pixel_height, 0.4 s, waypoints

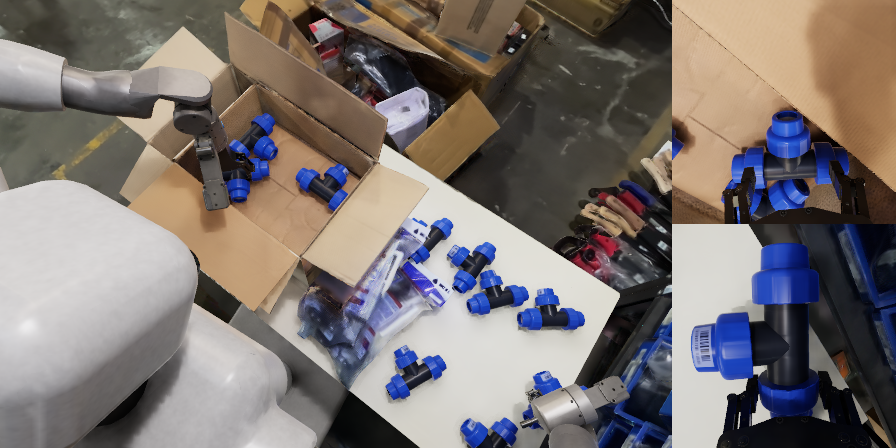R 438 958 -75, 30 95 -10, 35 -20 -92, 56. L -232 811 417, 0 100 0, -99 0 -15, 71. Camera 1058, 0 94 35, 100 0 0

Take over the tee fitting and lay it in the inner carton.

R518356131535485520459 L231176247500500500501
